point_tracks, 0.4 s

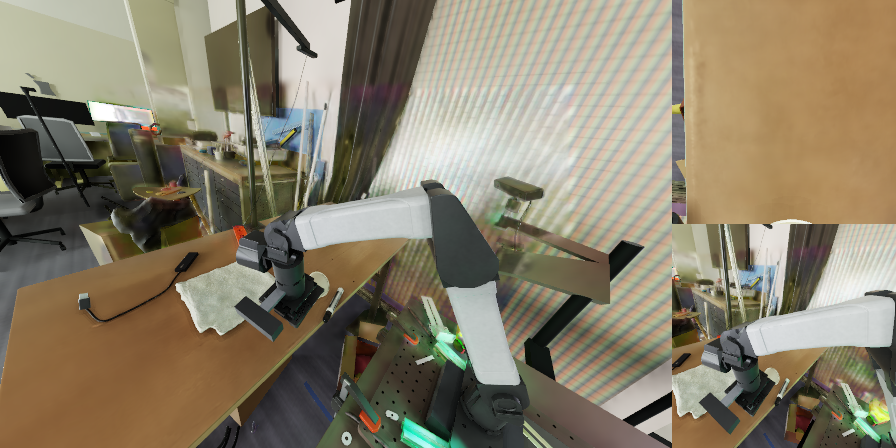R -80 185 492, -8 78 63, -86 -37 35, 56. Camera 438, 12 -89 -43
0: (304.0, 265.6, 0.417)
1: (317.2, 302.3, 0.478)
2: (294.0, 287.7, 0.505)

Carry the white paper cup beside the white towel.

0: (300.6, 270.0, 0.431)
1: (311.3, 303.8, 0.497)
2: (289.9, 289.3, 0.520)
